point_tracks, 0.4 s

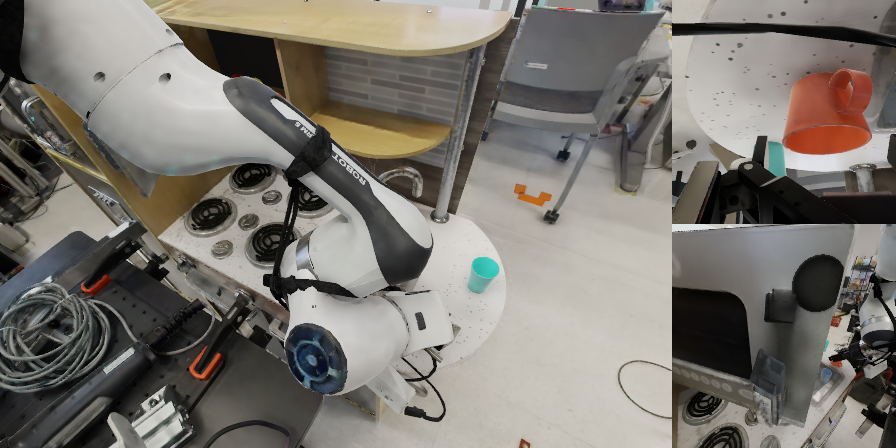R 161 146 597, 52 6 85, -74 -47 48, 87. Camera 602, -9 -65 -76
0: (401.2, 315.7, 0.495)
1: (451.0, 322.4, 0.571)
2: (400.0, 287.6, 0.623)

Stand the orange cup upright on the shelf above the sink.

0: (402.6, 319.2, 0.501)
1: (441.4, 318.3, 0.587)
2: (409.8, 296.7, 0.620)
